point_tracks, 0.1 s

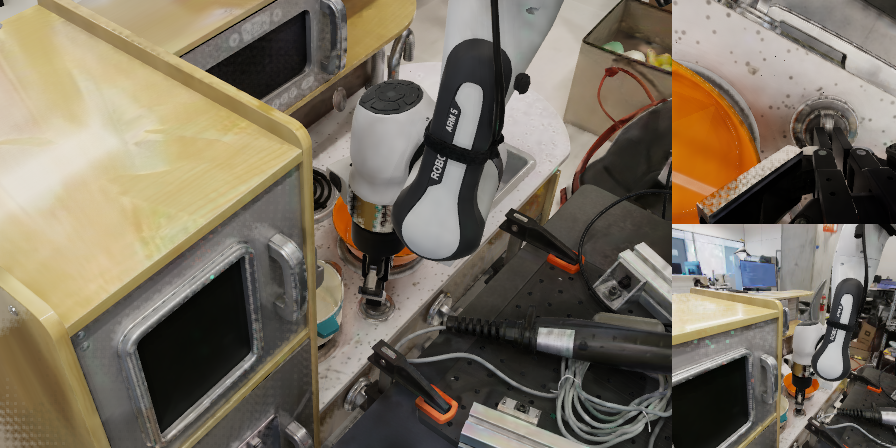R 55 99 1159, -1 70 71, -21 69 -69, 9. Camera 991, 0 -70 -71
0: (380.0, 235.4, 1.074)
1: (377.7, 287.8, 1.169)
2: (374.0, 303.5, 1.149)

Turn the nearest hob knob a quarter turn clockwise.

0: (379.9, 236.2, 1.072)
1: (377.9, 291.0, 1.164)
2: (375.1, 301.8, 1.150)
